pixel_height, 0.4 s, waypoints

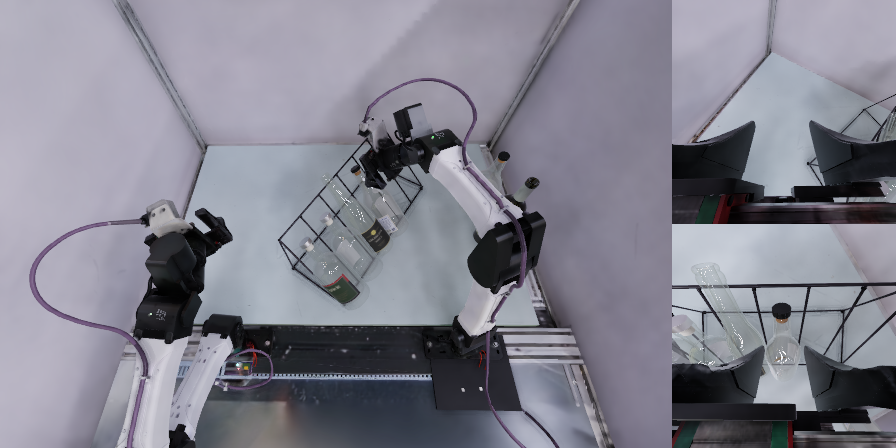R 91 635 532, -59 70 40, 57 1 82, 63. L -329 592 342, -29 25 92, 90 -25 35, 86. Camera 856, -2 86 51, 100 2 0

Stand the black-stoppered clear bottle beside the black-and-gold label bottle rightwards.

R359179176500497500487 L203228264500500500500
